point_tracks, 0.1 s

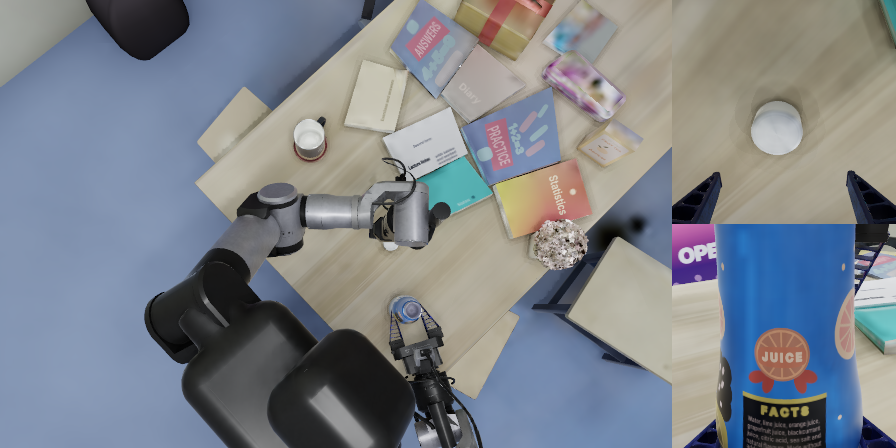R 169 206 1325, -29 -93 23, 96 -29 4, 63. L 148 33 1346, 0 15 99, 100 2 -1, 73. Camera 1423, 0 -14 -99
0: (422.2, 358.3, 1.298)
1: (389.6, 314.3, 1.324)
2: (422.3, 304.2, 1.327)
10: (401.9, 230.6, 1.227)
11: (415.3, 237.6, 1.346)
12: (377.2, 237.0, 1.346)

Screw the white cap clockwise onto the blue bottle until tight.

0: (422.3, 358.2, 1.300)
1: (390.5, 314.1, 1.326)
2: (421.8, 304.4, 1.330)
10: (401.8, 231.1, 1.227)
11: (414.4, 238.0, 1.345)
12: (378.2, 237.4, 1.346)
